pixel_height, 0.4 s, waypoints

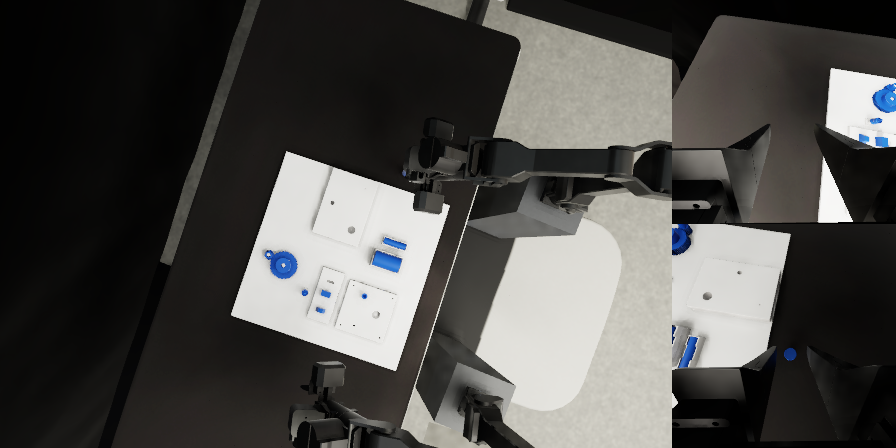R 156 1124 162, -52 85 8, 14 -1 99, 35. L -64 1060 -305, -57 82 7, 12 0 99, 50. Camera 1196, 0 100 4, 100 0 0

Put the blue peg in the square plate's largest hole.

R408172027500500500501 L304402135500500500501
